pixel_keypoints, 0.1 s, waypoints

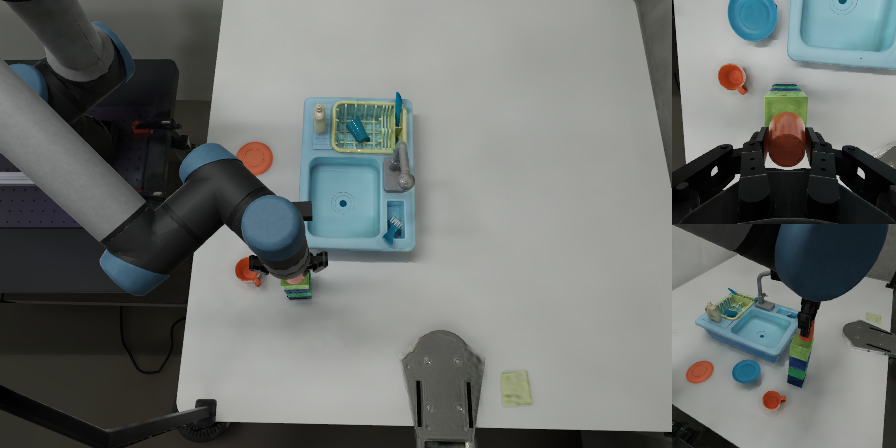R -81 85 838, -1 29 96, 100 -5 2, 34. Camera 1095, 0 -29 -96

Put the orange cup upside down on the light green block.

R448539504449562504460561503
